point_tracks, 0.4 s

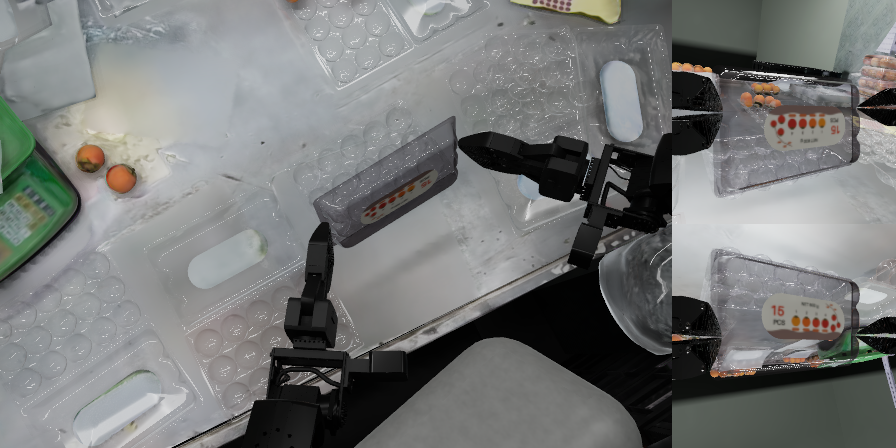R 189 -115 934, -90 -29 32, -17 -44 -88, 0. L -16 9 915, 11 -89 45, 15 46 88, 0. Camera 1025, 0 -20 -98
0: (549.7, 166.1, 0.896)
1: (466.2, 148.2, 0.943)
2: (466.3, 140.7, 0.926)
10: (313.7, 310.5, 0.861)
11: (325.8, 233.5, 0.923)
12: (323.4, 227.1, 0.906)

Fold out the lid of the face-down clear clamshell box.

0: (552.0, 167.0, 0.896)
1: (467.7, 150.6, 0.942)
2: (467.9, 142.9, 0.924)
10: (311.2, 315.1, 0.858)
11: (325.0, 237.5, 0.919)
12: (322.6, 231.2, 0.902)
